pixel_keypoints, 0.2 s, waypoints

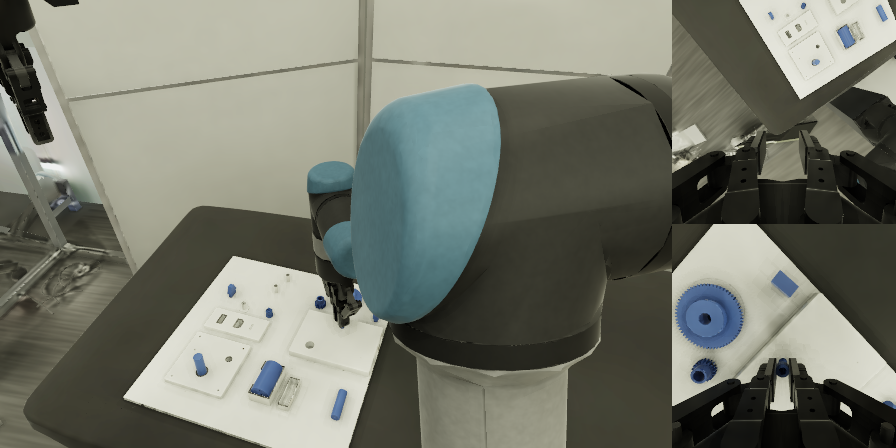R 10 169 860, 6 83 55, 43 48 -76, 11. L -365 -122 560, -1 81 59, 63 46 -62, 30. Camera 700, 0 -80 -60

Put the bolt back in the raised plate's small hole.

R504563492504629492508640503 L160192500206361497197339502
